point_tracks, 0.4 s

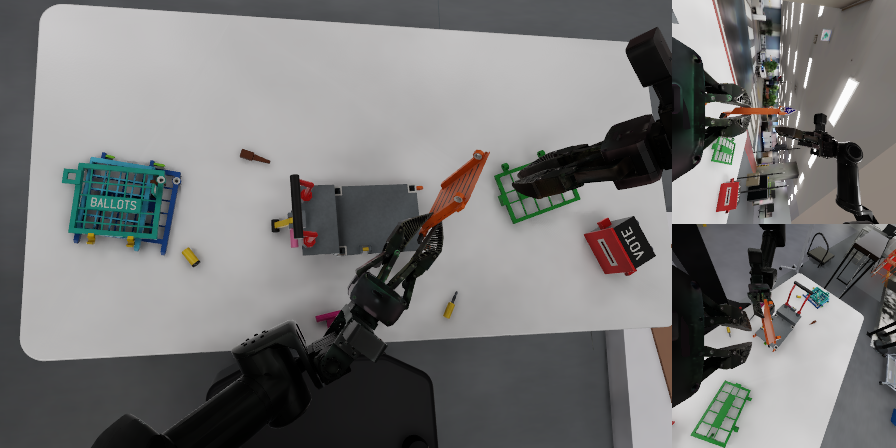R 263 -61 678, -66 17 73, 55 -55 63, 24. L 143 -4 722, 60 -80 2, 80 60 7, 14. Camera 843, 18 -16 -97
0: (616.0, 157.2, 0.590)
1: (518.4, 188.4, 0.664)
2: (527.9, 173.0, 0.691)
10: (383.5, 285.8, 0.720)
11: (440.2, 228.1, 0.724)
12: (422.7, 214.7, 0.721)

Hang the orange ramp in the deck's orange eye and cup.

0: (622.1, 148.8, 0.578)
1: (530.6, 192.3, 0.661)
2: (536.4, 169.6, 0.685)
10: (393.2, 279.8, 0.718)
11: (447.6, 221.9, 0.729)
12: (439.3, 213.8, 0.721)
